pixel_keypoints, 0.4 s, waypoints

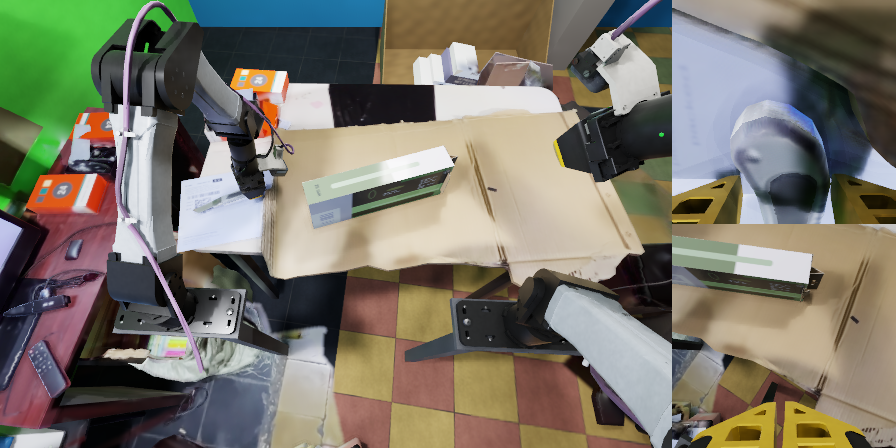R 290 -97 402, -20 -5 98, 90 -40 17, 0. L -227 -98 852, -10 48 87, 43 81 -40, 38. Camera 742, -3 -43 -90

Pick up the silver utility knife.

R847349500721390500733382500 L404379430415437442410422432
